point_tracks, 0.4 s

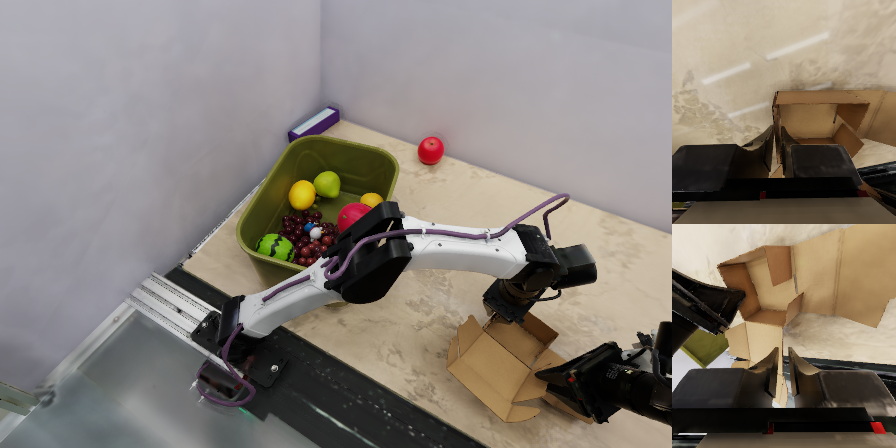R 358 261 612, -16 15 98, 43 90 -7, 17. L 326 183 739, 25 41 88, 67 58 -46, 6. Camera 741, 1 -63 -78
0: (613.2, 402.5, 0.495)
1: (543.4, 368.6, 0.613)
2: (553.7, 389.2, 0.611)
10: (505.9, 301.0, 0.634)
11: (502.4, 318.5, 0.733)
12: (491.0, 309.5, 0.745)

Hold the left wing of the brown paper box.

0: (622.7, 406.7, 0.481)
1: (548.7, 370.4, 0.599)
2: (559.7, 392.4, 0.597)
10: (505.8, 301.0, 0.634)
11: (501.5, 317.9, 0.734)
12: (491.7, 310.1, 0.744)
